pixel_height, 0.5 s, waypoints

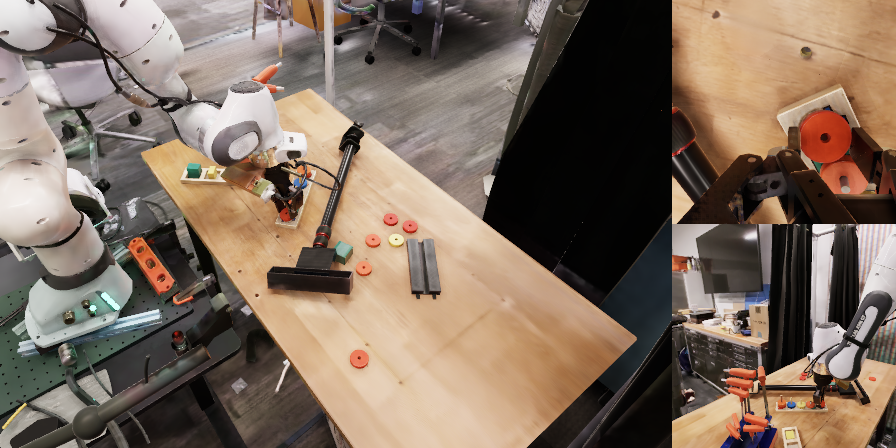R -120 829 823, 15 99 -5, -77 15 62, 35. Camera 862, 0 73 69, 100 0 0

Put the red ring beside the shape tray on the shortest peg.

R287212030491499522465
